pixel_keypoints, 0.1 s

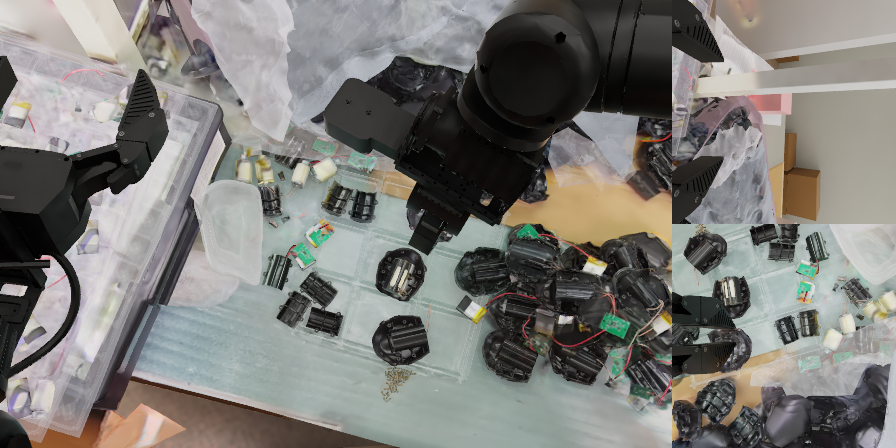R 107 5 744, -1 30 95, 52 -81 26, 17. L -212 -136 559, 9 -82 57, 99 10 -1, 108. Camera 750, 0 -30 -95

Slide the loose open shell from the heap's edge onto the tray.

R611454511589519512598497506
